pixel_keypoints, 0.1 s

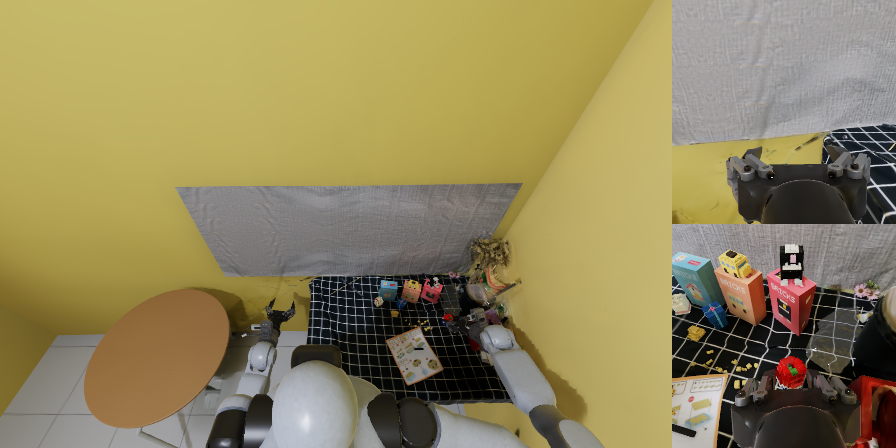R 496 420 1208, -16 9 98, 96 -21 17, 41. L -241 355 1277, 12 -47 87, 99 7 -10, 90. Camera 1232, -2 -70 -71

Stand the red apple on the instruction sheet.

R620658491602648495606646489
